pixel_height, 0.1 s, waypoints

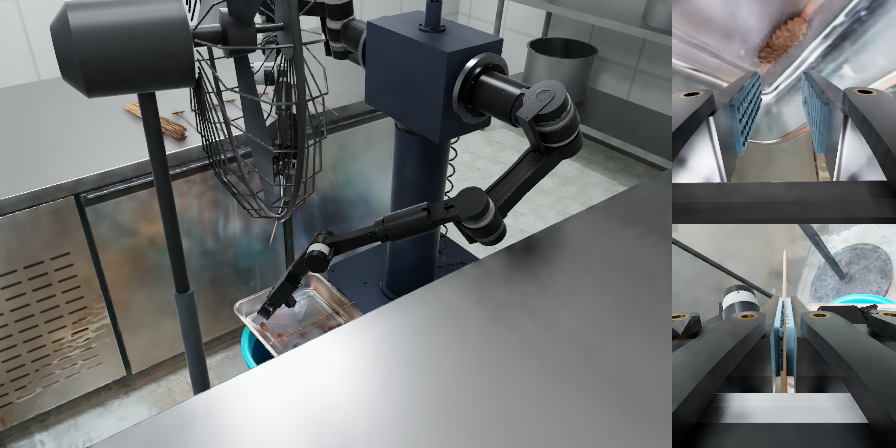R -126 781 1276, 5 61 -79, -66 61 44, 1. L -212 1148 1225, -53 84 13, -28 -3 -96, 28. Camera 1522, 0 56 83, 100 0 0

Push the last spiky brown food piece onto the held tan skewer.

R286194741500499500499 L260316373500500501501
